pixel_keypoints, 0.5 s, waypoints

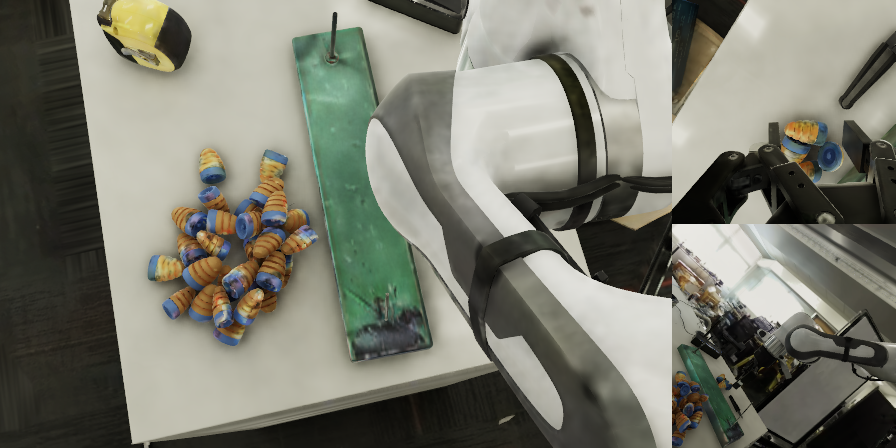R 131 -64 696, 0 26 97, -65 73 -20, 51. Camera 700, 0 -26 -97

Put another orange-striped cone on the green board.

R654337544650376535608448537
